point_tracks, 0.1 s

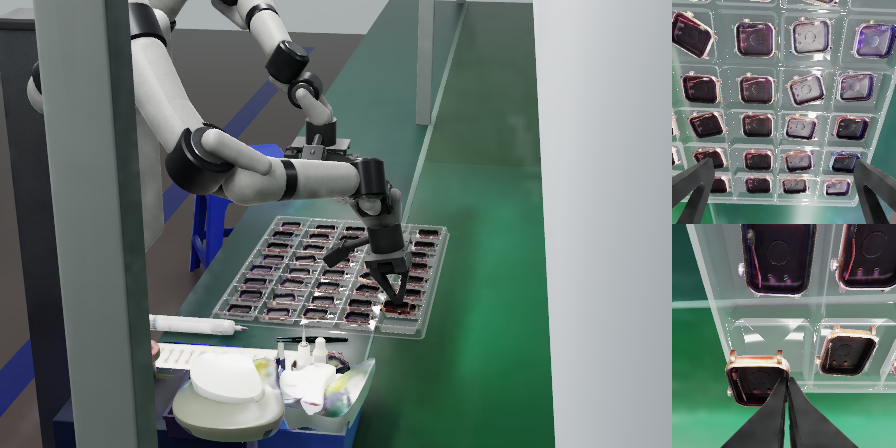R 103 124 1858, 19 93 31, 19 -34 92, 2. L -28 -66 2063, -1 93 37, -99 -6 13, 89. Camera 830, 0 -93 -36
0: (384.8, 231.0, 1.822)
1: (396.4, 299.9, 1.848)
2: (398.2, 294.7, 1.868)
10: (321.1, 127.1, 2.019)
11: (292.2, 187.1, 2.070)
12: (349.7, 190.5, 2.056)

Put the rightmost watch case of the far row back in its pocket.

0: (390.4, 234.8, 1.828)
1: (401.5, 303.1, 1.856)
2: (403.0, 298.2, 1.875)
